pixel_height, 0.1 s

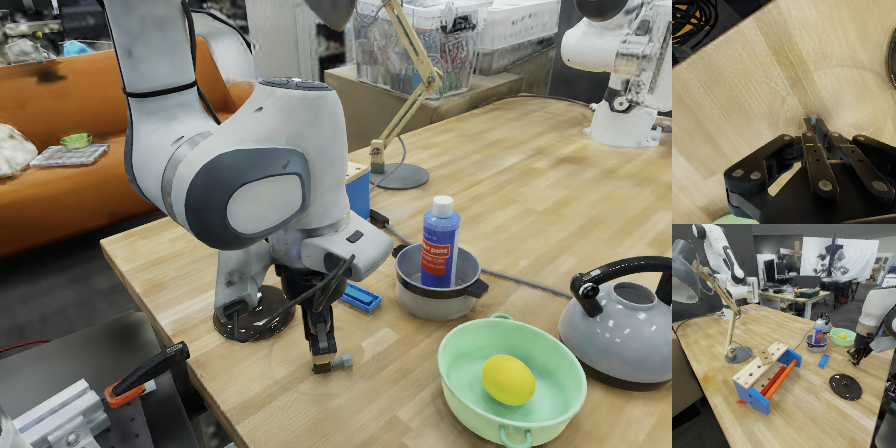R -41 434 416, 0 100 -1, -17 1 99, 10. Camera 451, -2 49 87, 100 5 0

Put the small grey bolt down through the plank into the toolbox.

R318360019500501499490
